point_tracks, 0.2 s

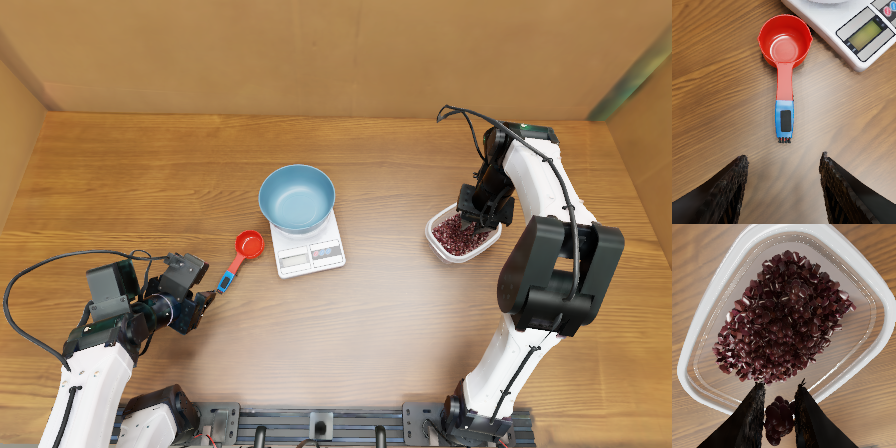R 283 6 784, -3 54 84, 95 28 -15, 17. L -268 132 731, 30 -13 94, 88 43 -22, 51. Camera 799, 1 -46 -89
0: (491.6, 192.2, 0.683)
1: (461.0, 224.5, 0.787)
2: (478.5, 229.5, 0.782)
10: (153.6, 312.7, 0.617)
11: (214.6, 299.4, 0.723)
12: (186.0, 282.5, 0.738)

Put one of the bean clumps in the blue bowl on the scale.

0: (471.9, 173.4, 0.654)
1: (444.1, 208.2, 0.759)
2: (460.3, 209.6, 0.758)
10: (153.4, 312.8, 0.617)
11: (214.2, 299.3, 0.723)
12: (186.0, 282.6, 0.738)
